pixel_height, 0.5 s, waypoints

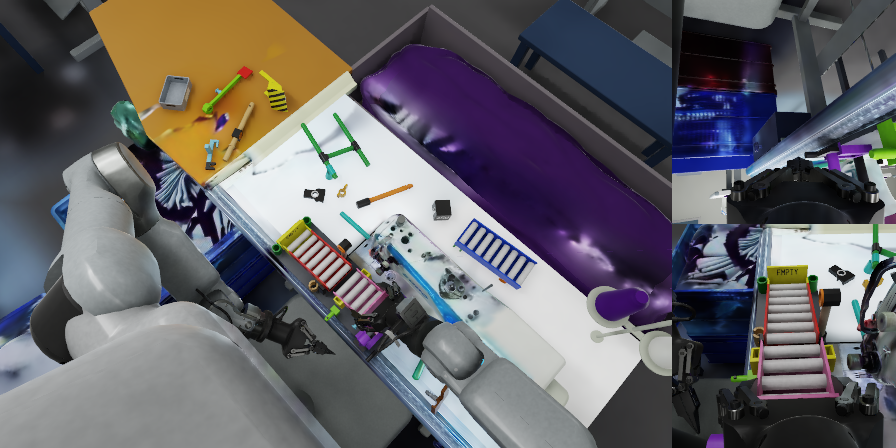R 63 998 188, -44 78 44, 70 -1 71, 80. L -8 1079 72, 85 44 -30, 38 -13 91, 0. Camera 1086, 0 94 34, 100 0 0

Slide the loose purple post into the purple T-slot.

R364298088500500500460 L342354000527520501500
